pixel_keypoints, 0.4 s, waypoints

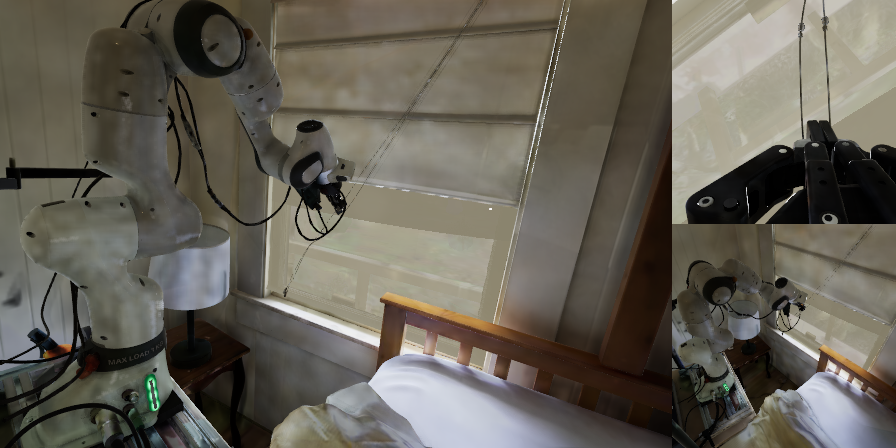R 9 -46 1101, 23 59 77, -50 -61 62, 4. Camera 568, 9 -97 -23

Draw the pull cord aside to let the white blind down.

R499446494509484498507480492
